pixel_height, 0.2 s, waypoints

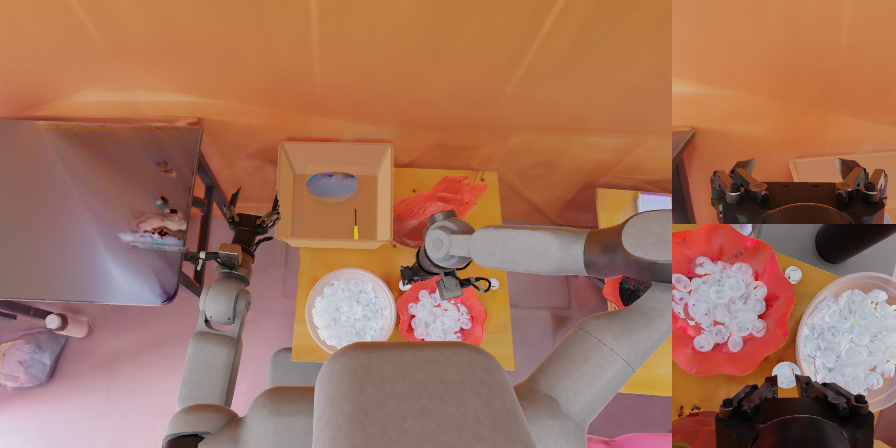R 178 1146 257, -14 99 -3, -95 -15 -27, 19. L -184 1048 458, 14 26 96, 99 -1 -14, 88. Camera 1328, 0 94 34, 100 0 0

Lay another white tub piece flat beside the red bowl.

R419280191497501499493
